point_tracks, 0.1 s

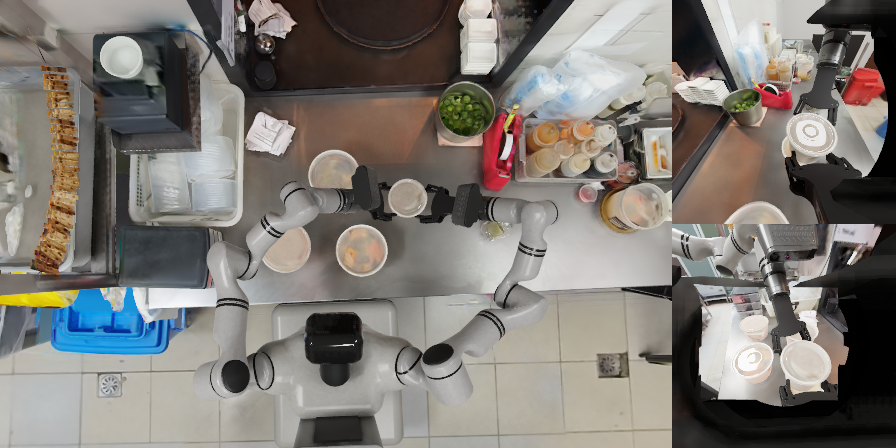R 224 -53 1385, -68 -9 73, 22 -97 9, 62. L 139 -58 1384, 68 -2 73, 13 99 -10, 62. Camera 1537, 1 -10 -100
0: (461.7, 206.6, 1.298)
1: (419.0, 218.9, 1.382)
2: (425.6, 188.2, 1.389)
10: (359.3, 201.0, 1.296)
11: (391.8, 217.3, 1.380)
12: (387.2, 186.2, 1.388)

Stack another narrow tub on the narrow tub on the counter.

0: (464.4, 202.9, 1.310)
1: (421.9, 215.3, 1.394)
2: (428.4, 185.0, 1.401)
10: (363.7, 198.1, 1.310)
11: (395.6, 214.5, 1.393)
12: (391.4, 183.7, 1.401)
